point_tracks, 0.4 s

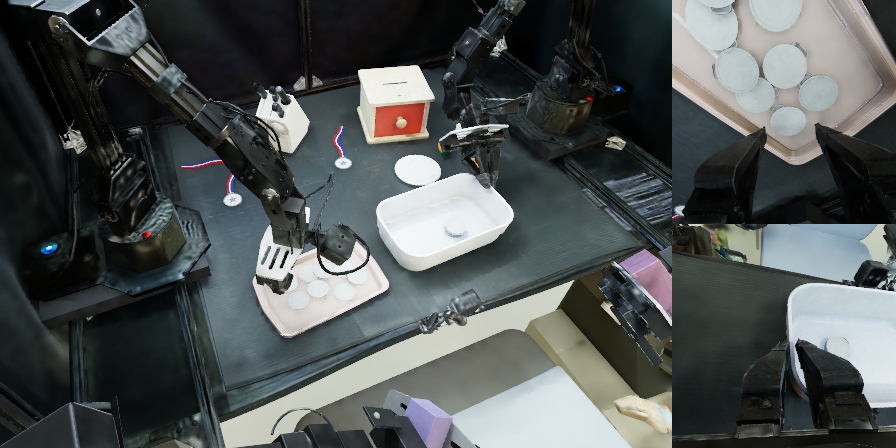R 297 -79 902, 28 94 -18, -88 18 -44, 5. L -89 92 809, 1 68 73, -24 71 -66, 47. Camera 680, 0 -68 -73
0: (469.0, 127.4, 0.923)
1: (494.0, 182.6, 0.907)
2: (484.5, 184.4, 0.896)
10: (278.1, 230.4, 0.721)
11: (278.7, 292.1, 0.787)
12: (290.5, 262.0, 0.831)

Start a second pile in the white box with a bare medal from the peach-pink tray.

0: (469.0, 127.4, 0.923)
1: (493.2, 182.8, 0.906)
2: (485.2, 184.2, 0.897)
10: (278.8, 235.3, 0.730)
11: (279.2, 296.0, 0.796)
12: (291.0, 265.7, 0.841)
